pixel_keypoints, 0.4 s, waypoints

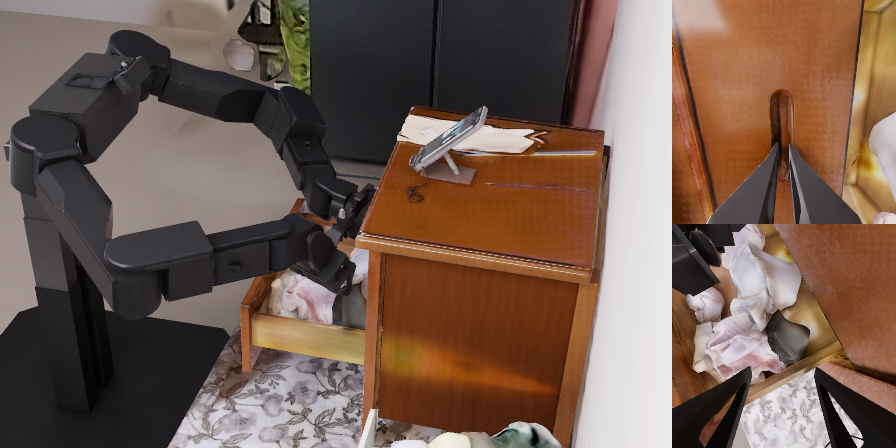R -6 110 2010, 32 54 78, 75 36 -56, 69. L 123 6 2112, 87 37 -31, -12 79 60, 12. Base. Camera 1509, 0 -84 -55

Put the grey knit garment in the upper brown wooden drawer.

R477538501479575502516604500 L511469501564509501566494503 B500500499
